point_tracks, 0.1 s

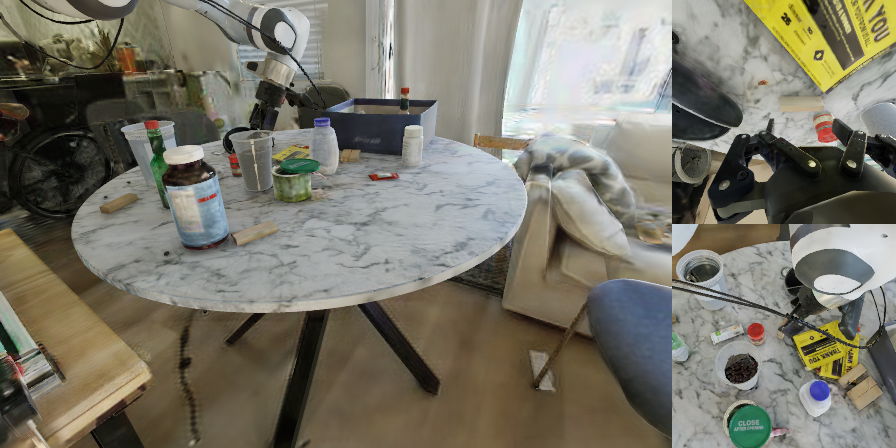R -228 -225 919, -38 90 21, 46 38 -80, 88. Camera 284, -4 -88 -47
0: (268.7, 101.5, 0.893)
1: (249.6, 140.3, 0.962)
2: (259.6, 147.3, 0.875)

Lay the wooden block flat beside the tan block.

0: (271.4, 104.3, 0.895)
1: (251.5, 142.1, 0.964)
2: (262.0, 150.3, 0.879)
